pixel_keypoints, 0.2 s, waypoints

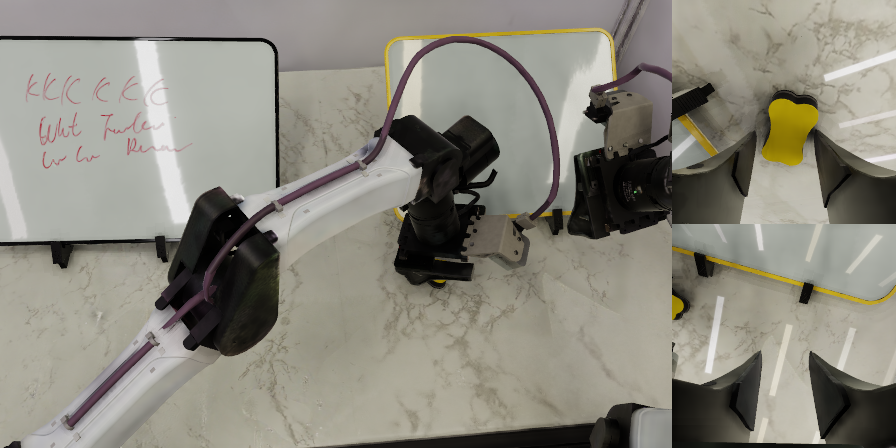R 325 -8 727, -21 0 98, 95 -26 20, 43. L 126 53 810, 31 57 76, -30 82 -49, 54. Camera 695, 0 -61 -80

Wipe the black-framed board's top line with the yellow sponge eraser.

R824488500745493506759487494 L567480501584569512589539488
